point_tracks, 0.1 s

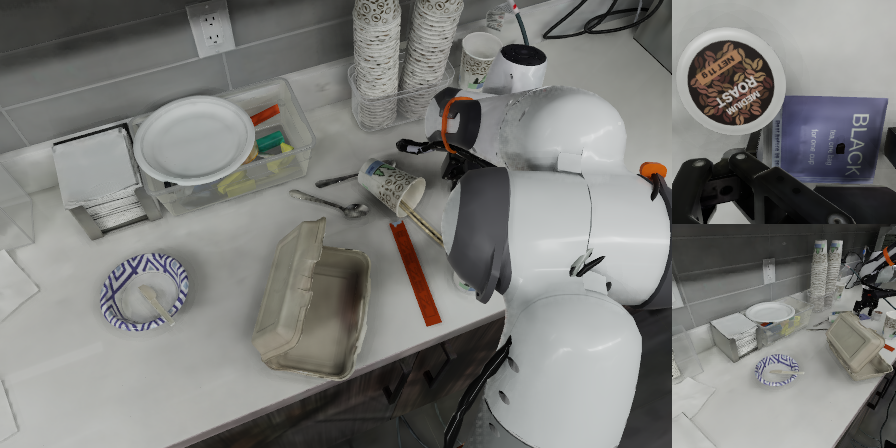R 284 -72 1104, 0 55 84, -100 -2 1, 88. Camera 907, 0 -52 -85
0: (487.8, 150.6, 1.004)
1: (500.1, 189.8, 1.104)
2: (447.6, 188.6, 1.105)

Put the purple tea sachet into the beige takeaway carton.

0: (486.1, 149.6, 1.014)
1: (498.5, 187.6, 1.115)
2: (446.3, 186.0, 1.116)
